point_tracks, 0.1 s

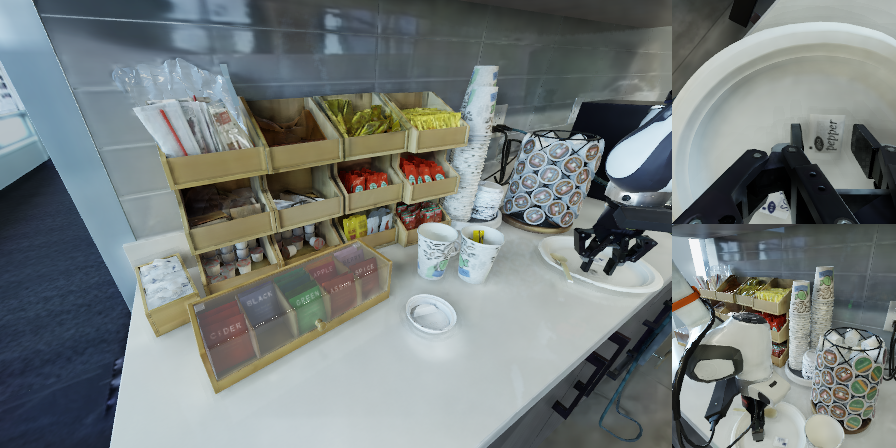R 609 102 628, 1 89 46, -95 -13 28, 42. Camera 418, -2 -88 -47
0: (621.3, 221.9, 0.573)
1: (613.4, 270.2, 0.619)
2: (581.1, 265.6, 0.637)

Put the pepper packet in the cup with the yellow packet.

0: (619.4, 224.7, 0.577)
1: (611.0, 272.0, 0.625)
2: (579.3, 267.4, 0.642)
